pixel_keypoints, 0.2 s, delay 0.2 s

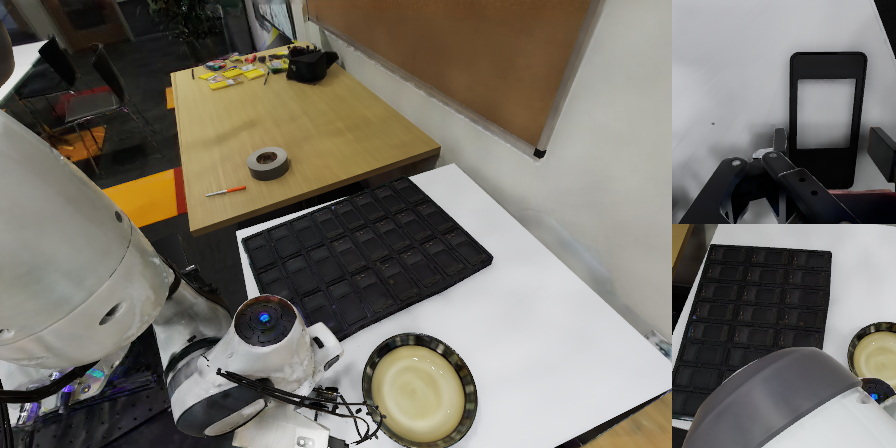R -61 351 624, 7 70 71, -98 -6 16, 64. Camera 696, -10 -69 -71

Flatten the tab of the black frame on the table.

R462732490493770493450761493
